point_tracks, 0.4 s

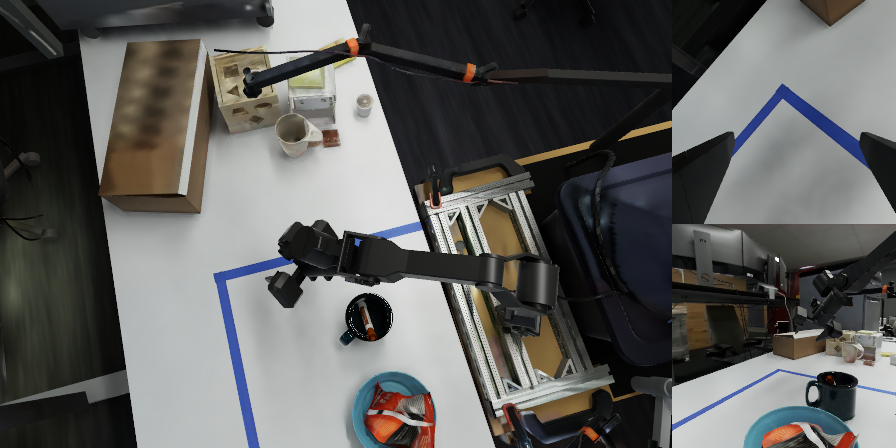R -109 81 910, -72 10 69, 46 -67 58, 85. Camera 1078, 0 -26 -96
0: (323.5, 261.2, 0.827)
1: (268.0, 282.9, 0.879)
2: (295.6, 245.7, 0.940)

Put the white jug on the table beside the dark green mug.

0: (312.4, 195.4, 0.889)
1: (263.7, 209.2, 0.959)
2: (289.9, 171.4, 0.992)
